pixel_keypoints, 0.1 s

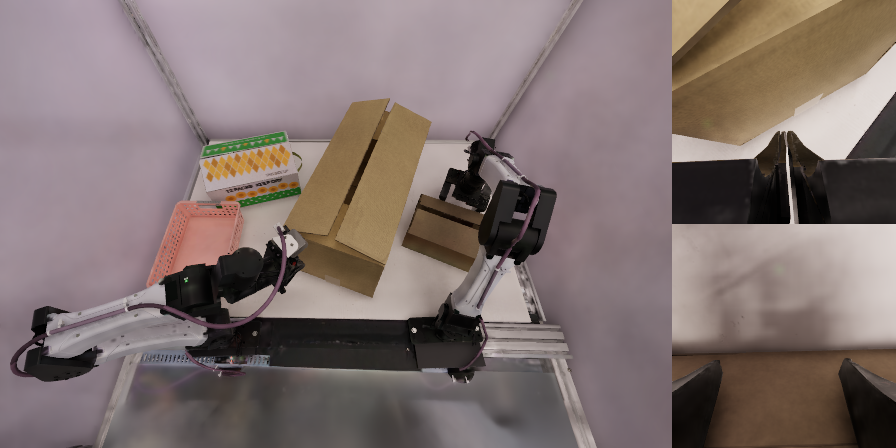R 403 -59 929, 14 26 95, 91 34 -23, 86. L -82 92 668, 68 -29 67, 65 67 -37, 0. Camera 838, -1 -50 -87

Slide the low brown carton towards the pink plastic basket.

R627468474596482474632497478 L422590500
